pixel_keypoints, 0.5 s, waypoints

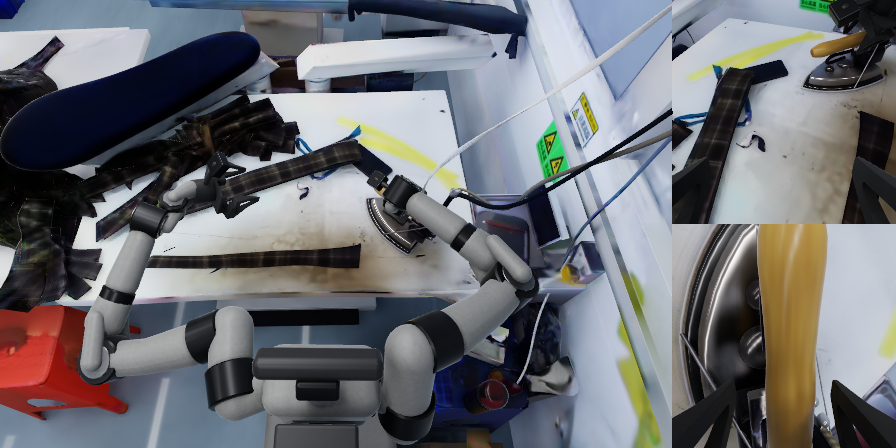R 189 -48 1119, 15 14 98, 61 -79 2, 61. L -216 -96 996, 81 -18 56, 44 81 -38, 89. Camera 1057, 0 -49 -87

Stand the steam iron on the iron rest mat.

R572465509563493508579462507 L364451500
